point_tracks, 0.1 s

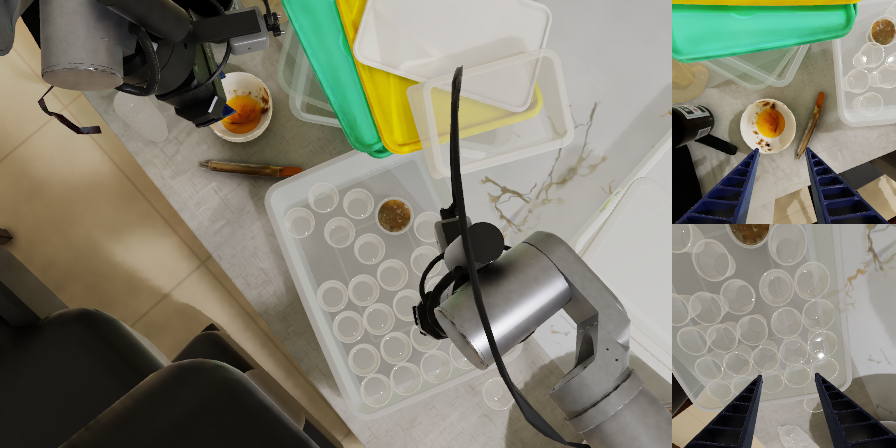R 156 116 833, -2 13 99, 98 -19 4, 54. L -140 -167 821, 32 5 94, 29 94 -15, 48. Camera 965, 0 -15 -99
0: (478.9, 315.5, 0.714)
1: (428.9, 320.0, 0.832)
2: (484.9, 308.8, 0.835)
10: (172.7, 66.6, 0.708)
11: (233.1, 117.4, 0.816)
12: (218.7, 68.6, 0.826)

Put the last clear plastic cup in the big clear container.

0: (514.8, 366.3, 0.735)
1: (460.3, 360.4, 0.853)
2: (516.9, 357.7, 0.855)
10: (172.6, 66.4, 0.708)
11: (232.8, 117.1, 0.816)
12: (218.7, 68.9, 0.826)
